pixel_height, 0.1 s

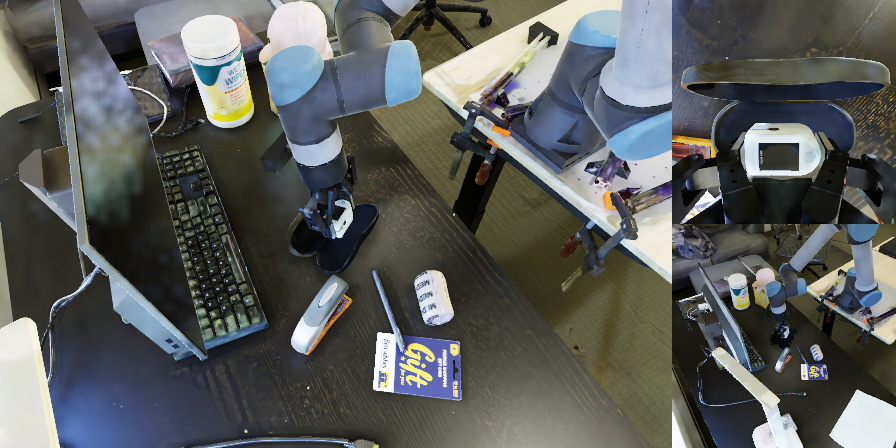R -6 641 454, 19 98 -10, 48 0 88, 57. Camera 718, -1 82 57, 100 2 0

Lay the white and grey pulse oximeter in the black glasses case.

R339217075500500500460
